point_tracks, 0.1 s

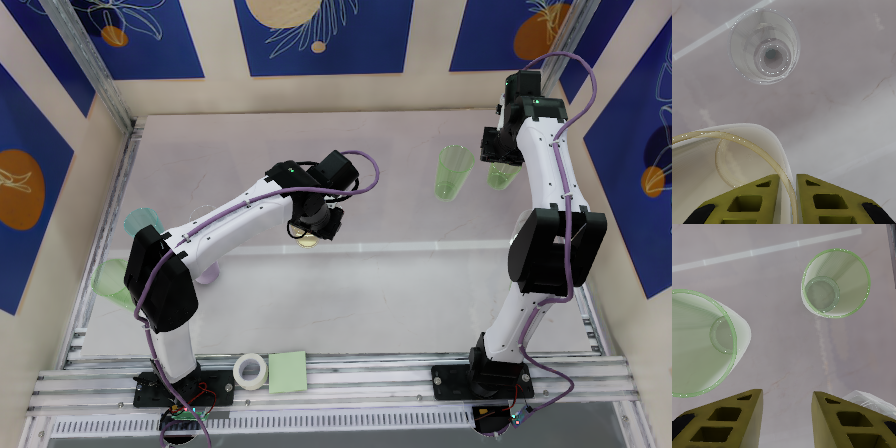R 356 -147 961, 13 13 98, 98 15 -15, 25. L -30 5 922, 11 23 97, 90 40 -19, 6. Camera 948, -2 -51 -86
0: (512.4, 139.5, 0.843)
1: (487.2, 155.9, 0.964)
2: (508.1, 158.5, 0.958)
10: (312.8, 211.8, 0.806)
11: (327.2, 228.6, 0.920)
12: (316.3, 223.7, 0.925)

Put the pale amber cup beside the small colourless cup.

0: (530.9, 131.8, 0.835)
1: (502.1, 145.1, 0.956)
2: (523.0, 148.8, 0.951)
10: (328.4, 214.7, 0.797)
11: (341.7, 228.1, 0.912)
12: (333.1, 224.3, 0.916)
